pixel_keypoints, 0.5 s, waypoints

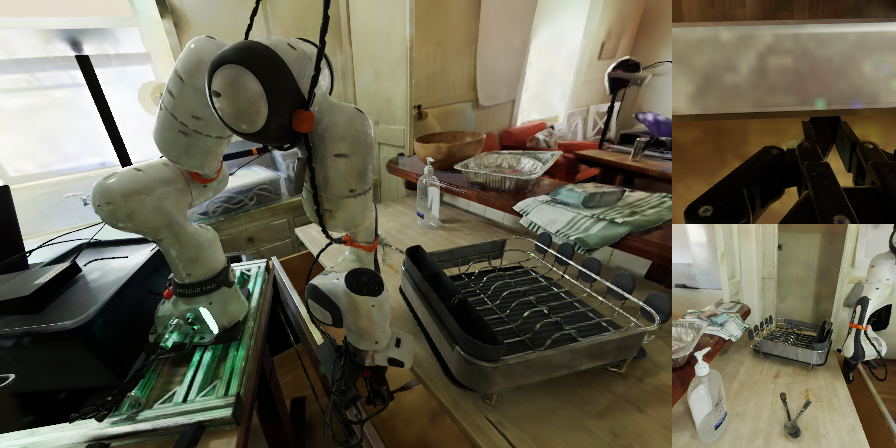R 88 402 644, 11 88 45, -41 -37 83, 23. Camera 514, -11 -90 -43

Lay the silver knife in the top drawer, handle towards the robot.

R534720516541775528536764498
